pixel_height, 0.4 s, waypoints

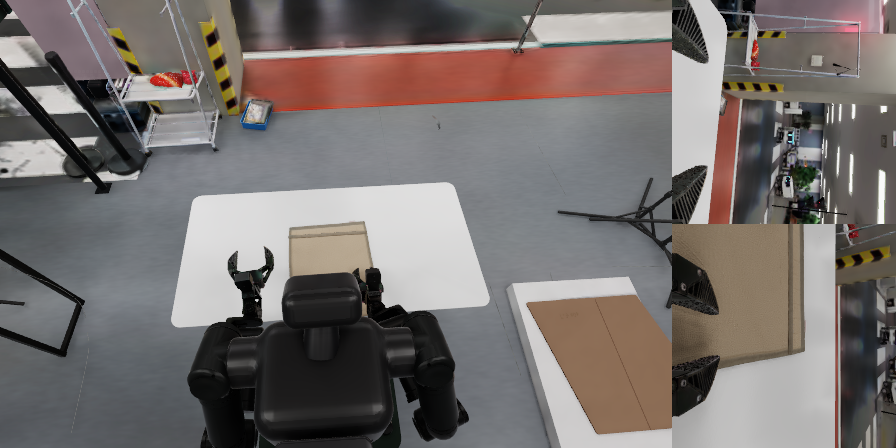R 116 1254 584, -7 50 86, 100 0 9, 43. L -302 1109 611, -16 3 99, 99 -5 16, 93. Camera 1284, 0 84 53, 100 0 0

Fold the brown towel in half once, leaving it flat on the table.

R374268029500497500499
